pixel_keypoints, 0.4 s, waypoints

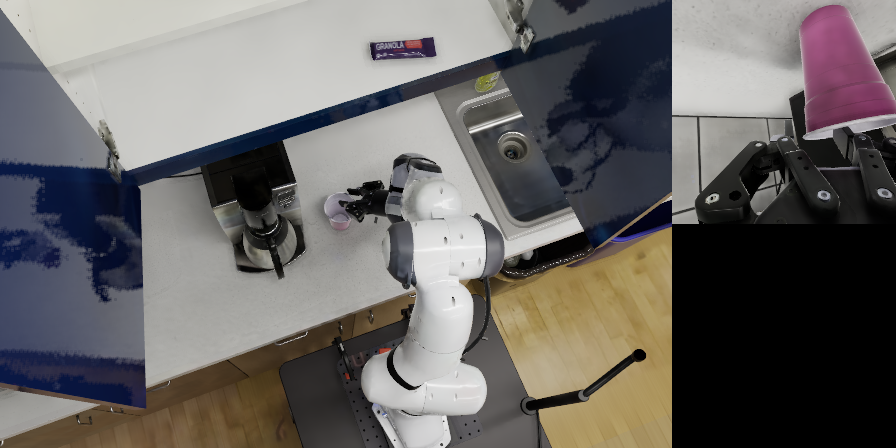R 31 -75 1706, -74 -14 66, -52 75 -42, 44. Camera 1693, 0 -34 -94

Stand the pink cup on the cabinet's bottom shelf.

R543466505513456500509463511
